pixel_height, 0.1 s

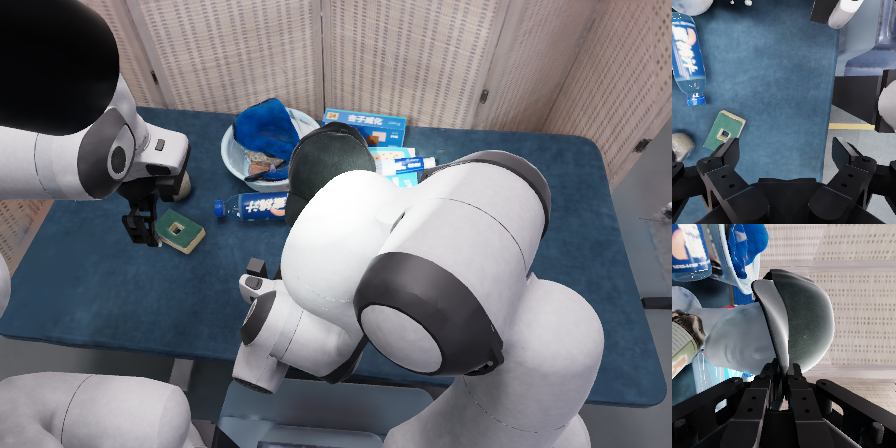R -36 796 511, 28 7 96, 2 -100 7, 6. L -295 687 453, 2 100 -2, -4 -2 -100, 85. Camera 996, 0 84 54, 100 0 0

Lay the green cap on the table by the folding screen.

R317209236504499499494
